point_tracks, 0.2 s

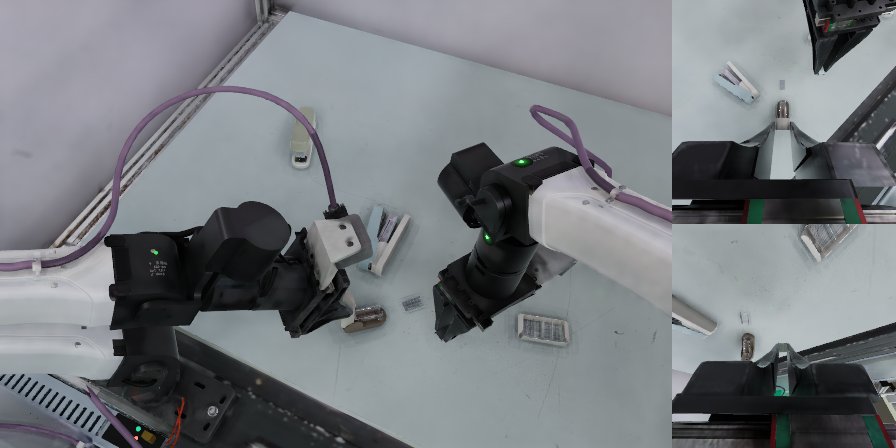R 140 123 689, -1 57 82, 52 70 -49, 11. L 7 92 690, 81 7 59, 33 77 -54, 22. Camera 704, 0 -57 -82
0: (471.4, 276.6, 0.591)
1: (443.7, 316.1, 0.697)
2: (459.7, 336.5, 0.682)
10: (253.9, 301.1, 0.620)
11: (348.1, 314.5, 0.679)
12: (336.4, 285.3, 0.702)

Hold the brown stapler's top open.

0: (435.1, 250.7, 0.603)
1: (415.5, 293.7, 0.708)
2: (426.0, 312.7, 0.693)
10: (253.4, 305.0, 0.627)
11: (347.4, 310.5, 0.686)
12: (338.6, 289.3, 0.703)
